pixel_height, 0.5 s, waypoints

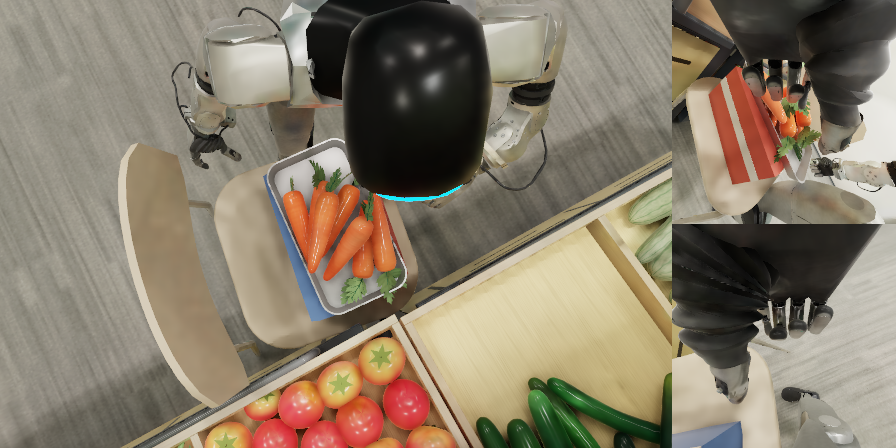R -233 1014 256, 57 78 -24, 82 -57 9, 72, tips -17 -65 142, -16 -158 135, 5 -90 98, 16 -93 90, 31 -98 80. L 118 857 195, -78 44 45, -41 19 -89, 57, tips -21 72 139, -20 144 134, -3 95 93, 11 100 86, 25 101 78. Camera 1159, 0 99 11, 100 0 0

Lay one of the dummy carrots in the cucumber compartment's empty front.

R224157146 L377190335455564491498t500500500i500500500
